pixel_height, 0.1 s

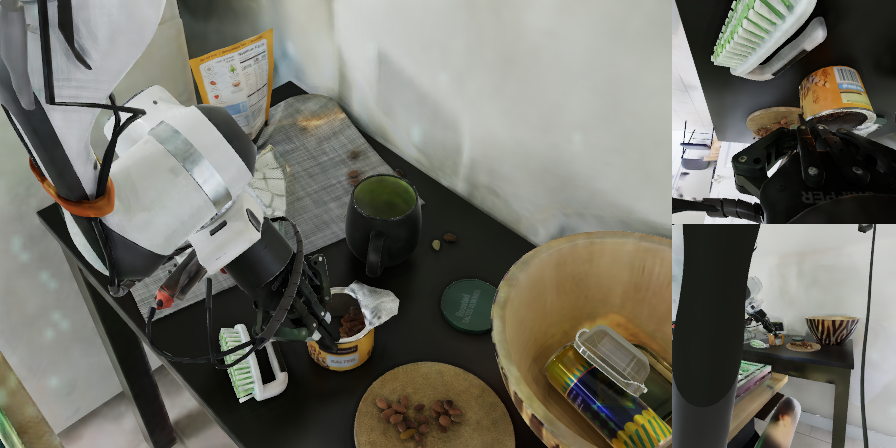R -10 684 469, 58 76 -31, 47 0 88, 6. Camera 745, 0 72 69, 100 0 0

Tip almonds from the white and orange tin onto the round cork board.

R326339059501500501494
